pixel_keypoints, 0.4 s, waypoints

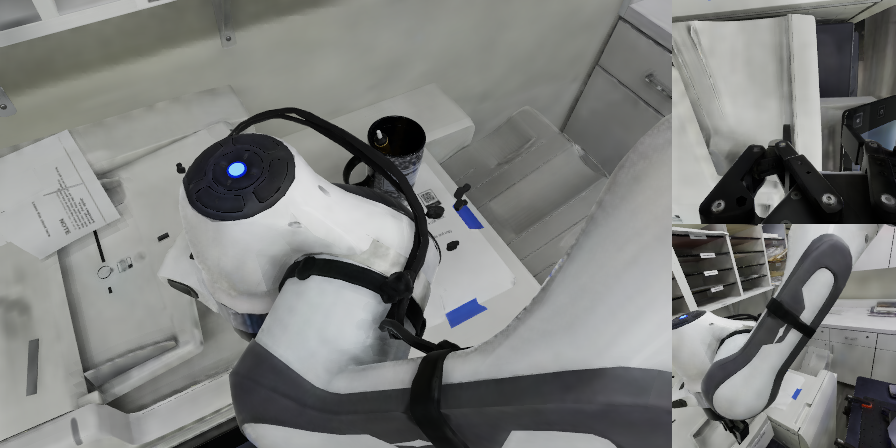R -73 144 604, -4 51 86, 39 80 -46, 55. Camera 692, 0 -57 -82

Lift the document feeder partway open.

R422667621419671598442748607
